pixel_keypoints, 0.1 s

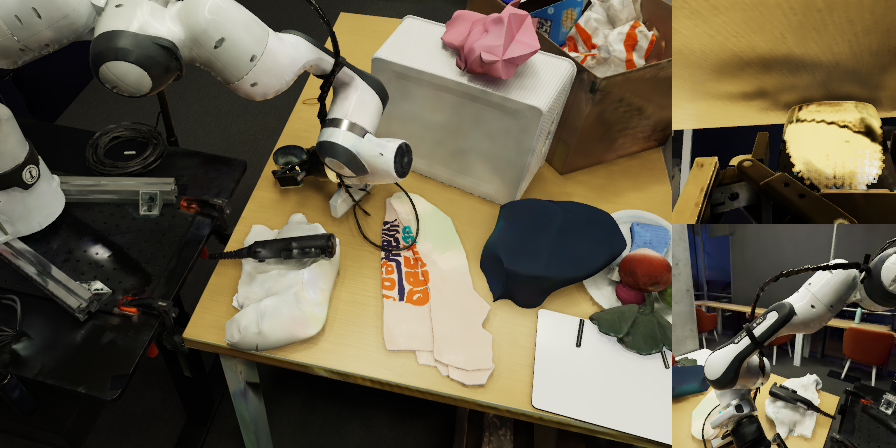R -111 -137 1282, -69 -6 73, -62 58 -53, 88. Camera 866, 0 -68 -73

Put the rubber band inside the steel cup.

R494409487473391488442429487
